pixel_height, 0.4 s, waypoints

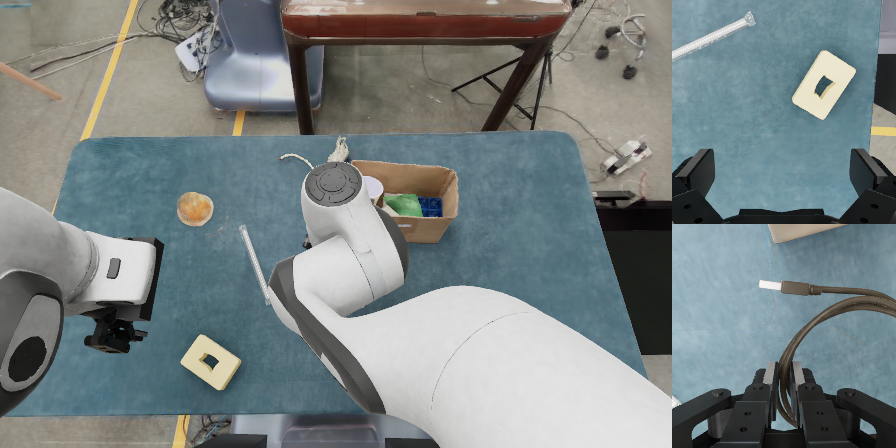R -2 711 219, 1 100 1, 95 -1 -30, 9. L -287 545 104, 0 100 1, 0 1 -100, 85. Camera 863, -1 92 39, 100 1 0

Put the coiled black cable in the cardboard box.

R356230219500467501491
